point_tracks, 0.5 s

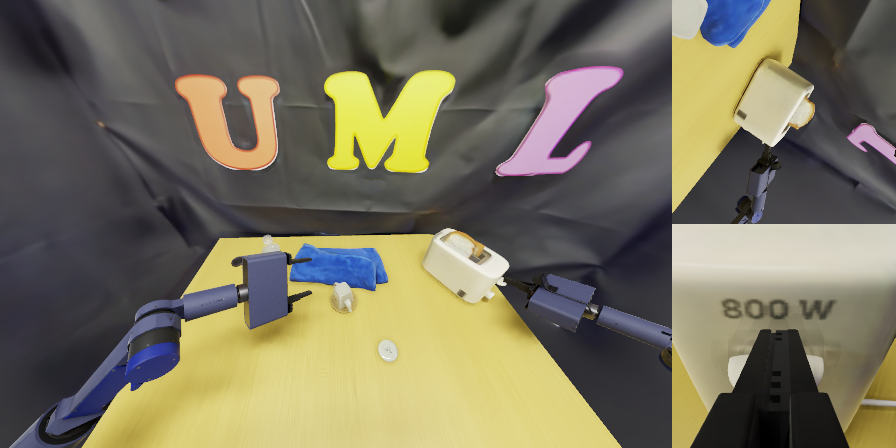R 539 177 585, -51 -23 83, 83 -35 42, 0. L -77 137 491, 77 -5 64, 0 -100 -7, 82. Base. Camera 650, 0 -78 -63
0: (568.7, 302.9, 0.485)
1: (507.9, 282.4, 0.580)
2: (510.8, 279.3, 0.589)
10: (259.3, 288.8, 0.414)
11: (306.3, 257.3, 0.487)
12: (306.8, 295.4, 0.494)
base: (0.000, 0.000, 0.000)

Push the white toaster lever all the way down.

0: (562.0, 307.3, 0.500)
1: (503.8, 286.5, 0.595)
2: (506.6, 283.5, 0.604)
10: (259.2, 288.8, 0.414)
11: (306.3, 257.2, 0.487)
12: (306.8, 295.5, 0.494)
